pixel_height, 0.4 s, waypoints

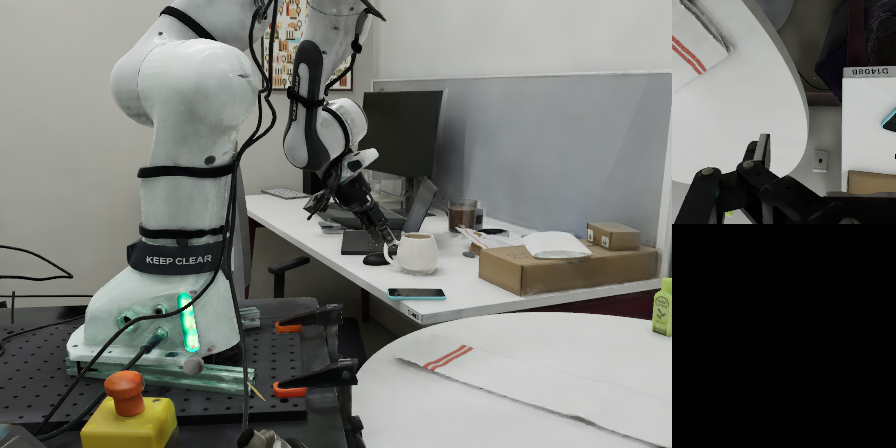R 110 316 1332, 54 84 -5, -20 19 96, 88. Camera 486, 0 20 98, 100 0 0

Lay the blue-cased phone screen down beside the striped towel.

R378276056525505470500
